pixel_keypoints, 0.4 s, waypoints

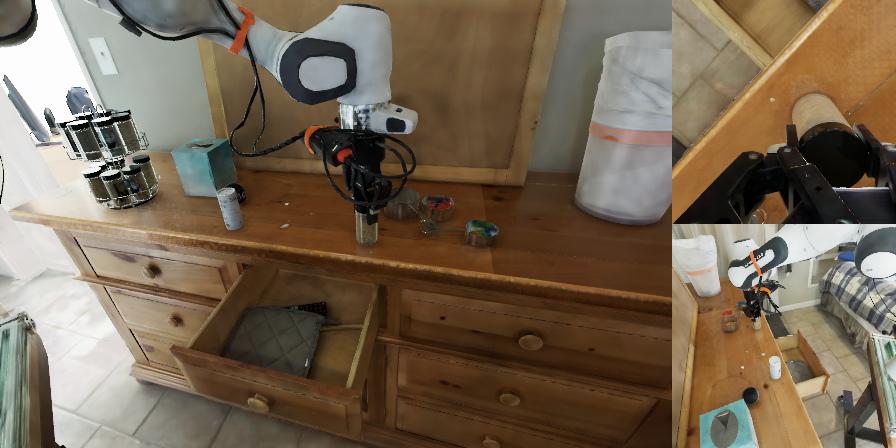R 59 -21 655, 6 84 53, -46 -45 77, 44. Camera 402, -7 -84 -53

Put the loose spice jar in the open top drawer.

R519372411523471443517463399
